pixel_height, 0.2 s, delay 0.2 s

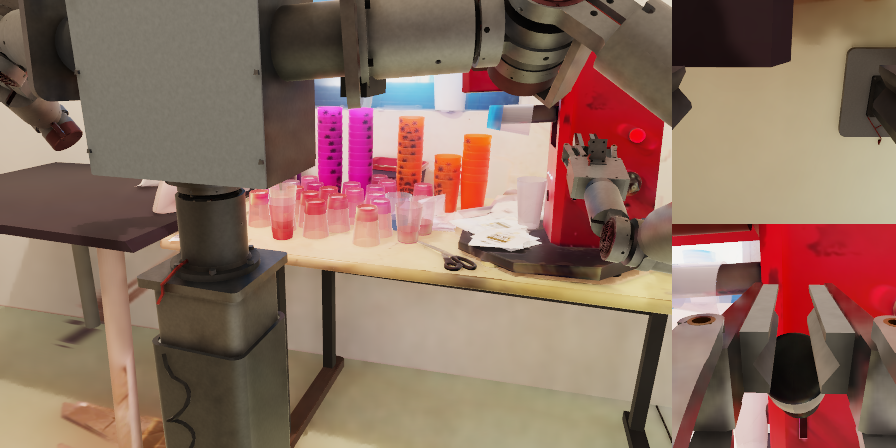R 478 152 995, 27 -25 93, 96 0 -28, 15. L -503 272 1239, -2 100 -3, 94 1 -34, 82. Camera 456, 0 30 95, 100 1 0

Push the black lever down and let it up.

R585152284499500501499 L131178184
